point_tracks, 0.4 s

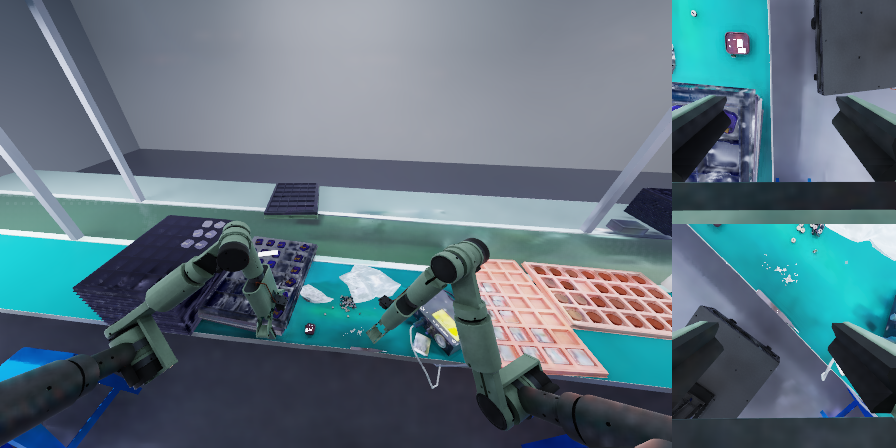R 133 297 651, -20 66 72, 78 -34 52, 75. L -175 294 679, 13 83 55, -10 56 -82, 75. Base. Camera 780, 1 -82 -57
0: (399.4, 312.1, 0.564)
1: (370.8, 338.2, 0.626)
2: (393.5, 318.9, 0.676)
10: (265.3, 296.8, 0.613)
11: (272.0, 338.7, 0.640)
12: (281.9, 309.2, 0.718)
base: (0.000, 0.000, 0.000)

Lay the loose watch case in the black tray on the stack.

0: (399.5, 312.2, 0.564)
1: (370.8, 338.2, 0.626)
2: (393.4, 318.8, 0.676)
10: (265.2, 296.8, 0.613)
11: (272.0, 338.8, 0.640)
12: (281.9, 309.2, 0.718)
base: (0.019, -0.002, 0.003)
